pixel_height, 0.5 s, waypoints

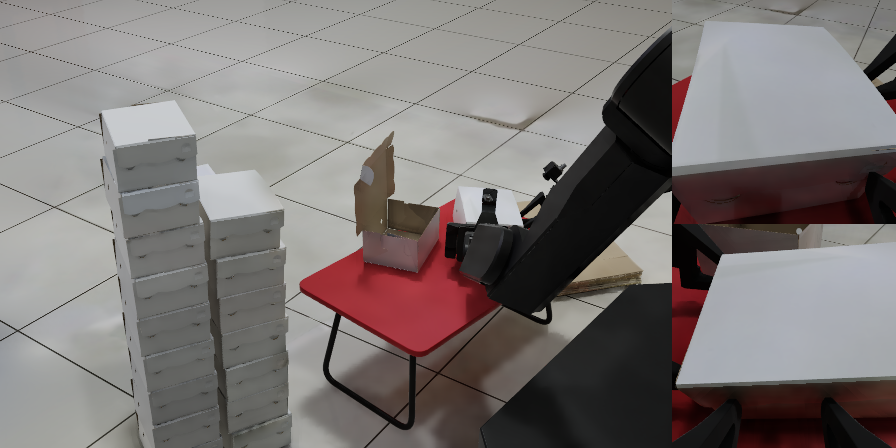R 355 831 1462, -93 37 1, 2 3 100, 45. L 277 829 1414, 18 34 92, 98 0 -19, 100. Camera 871, -1 49 87, 100 1 0

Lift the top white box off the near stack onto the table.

R524223044502500500499 L484239039499501500499
